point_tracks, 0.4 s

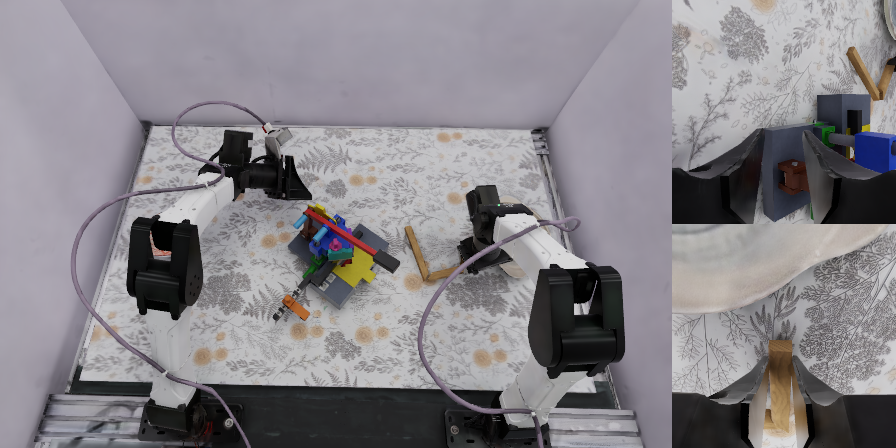R 312 99 940, 26 38 89, 25 86 -44, 17. L -77 -75 962, 81 -3 58, 58 13 -80, 32. Camera 909, 0 -46 -89
0: (470.4, 249.5, 0.833)
1: (465.5, 259.0, 0.948)
2: (471.7, 273.4, 0.931)
10: (257.7, 191.9, 0.892)
11: (309.6, 193.7, 0.941)
12: (298.4, 192.2, 0.983)

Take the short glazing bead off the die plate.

0: (469.6, 249.8, 0.838)
1: (465.7, 262.8, 0.948)
2: (469.1, 270.5, 0.939)
10: (257.7, 191.8, 0.892)
11: (309.7, 193.7, 0.941)
12: (298.3, 192.1, 0.983)
